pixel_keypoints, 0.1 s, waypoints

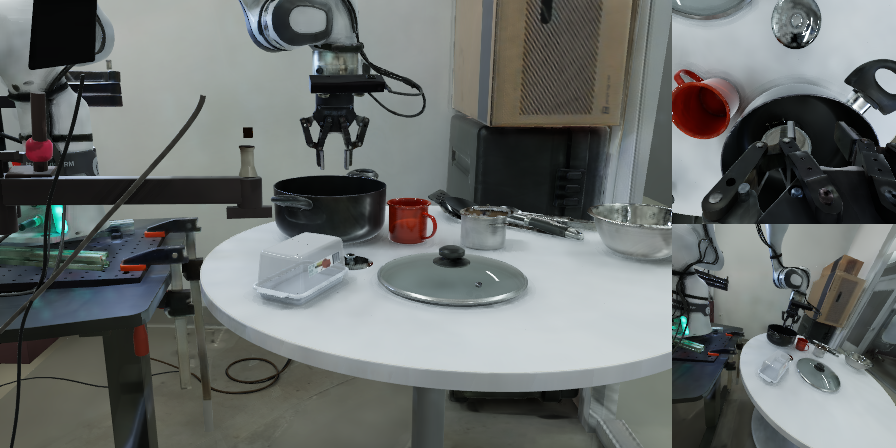R -3 -118 1197, -1 97 25, -99 3 -15, 41. Camera 346, 0 -97 -25

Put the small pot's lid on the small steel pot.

R500319482512413481485413482
